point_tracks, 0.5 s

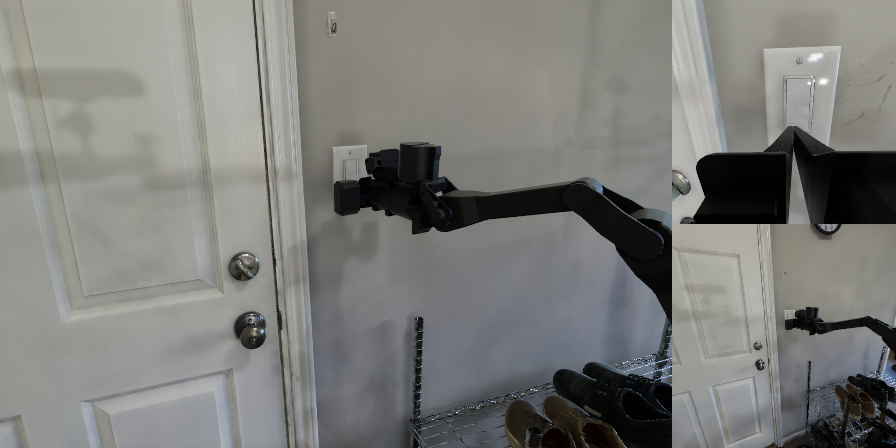R 47 -77 834, -50 -25 83, 87 -17 47, 0. Camera 526, -3 -96 -26
0: (394.7, 198.2, 0.734)
1: (354.5, 187.1, 0.829)
2: (362.7, 185.9, 0.839)

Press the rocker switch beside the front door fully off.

0: (391.9, 197.5, 0.743)
1: (352.5, 186.6, 0.838)
2: (360.6, 185.5, 0.847)
